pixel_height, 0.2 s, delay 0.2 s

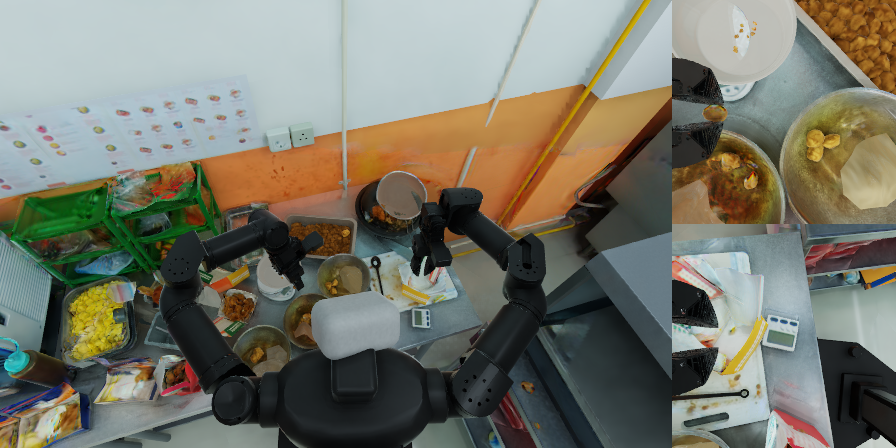R 277 1073 531, 2 97 -22, -99 0 -12, 19. L -148 1142 522, 5 100 4, 64 0 -76, 15. Camera 1268, -1 83 56, 100 1 0

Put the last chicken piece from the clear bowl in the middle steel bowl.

R421273194500500500501 L311310067499438501495
